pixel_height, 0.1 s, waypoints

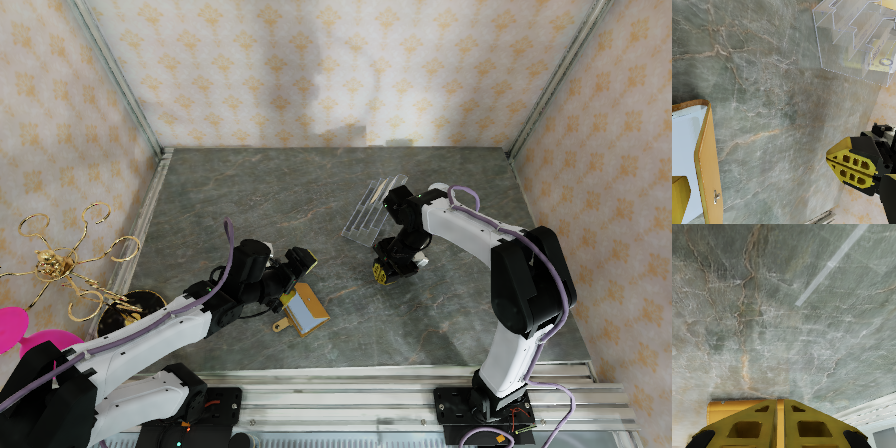R 118 766 363, -37 90 -23, 51 -1 -86, 0. L -60 725 348, 62 62 48, 49 -78 38, 91. Camera 829, 2 83 56, 100 -2 0

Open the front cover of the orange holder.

R380280063500500500500 L318269109499502500501
